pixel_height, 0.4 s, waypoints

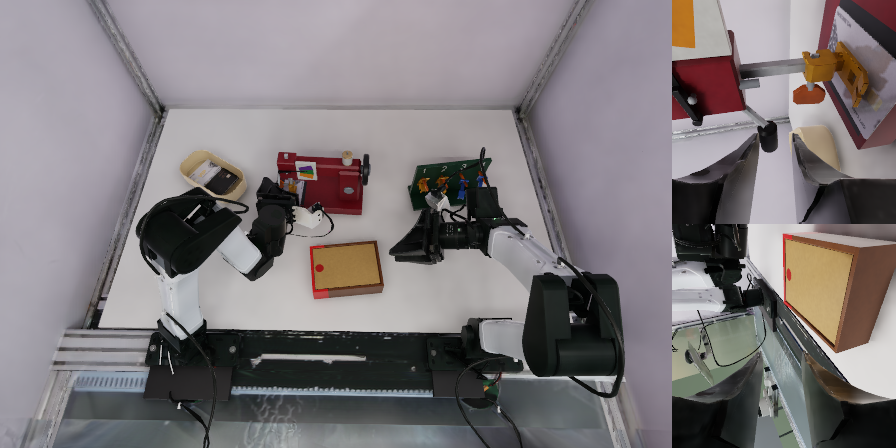R 129 738 336, -91 38 17, 39 92 3, 30. L -178 782 536, 7 18 98, -2 98 -18, 25. Camera 874, -1 88 48, 100 1 0

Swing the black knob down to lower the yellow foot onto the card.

R400251136500500500501 L262195143500500499519
